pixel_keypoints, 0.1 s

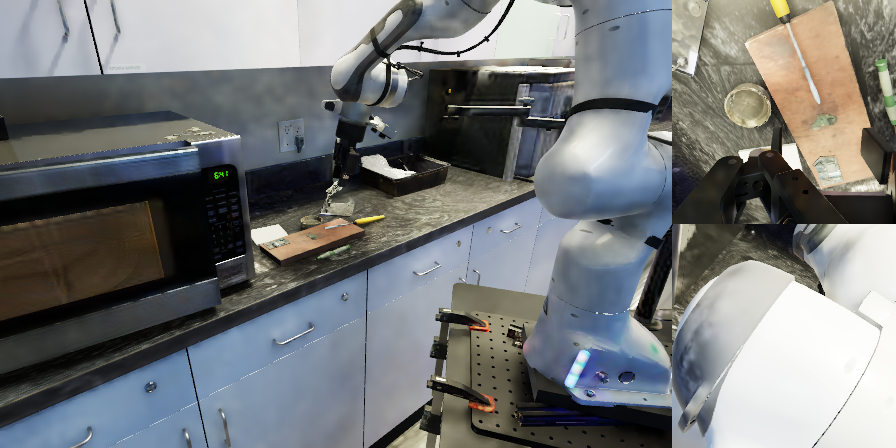R 9 -120 1063, -22 89 40, 25 45 -86, 60. Camera 496, -1 -91 -41

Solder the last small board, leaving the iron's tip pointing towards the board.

R516370493504426494510442501
